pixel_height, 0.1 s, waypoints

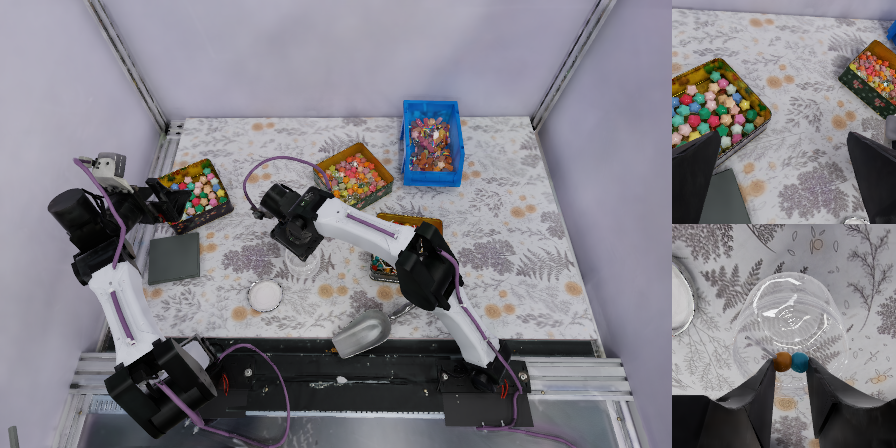R -93 890 430, -26 95 18, 57 0 82, 24. L -367 691 480, 30 21 93, 93 -26 -25, 98. Camera 960, -1 87 50, 100 2 0

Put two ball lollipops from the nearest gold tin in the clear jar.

R302252064501500502509 L166190269499499500500
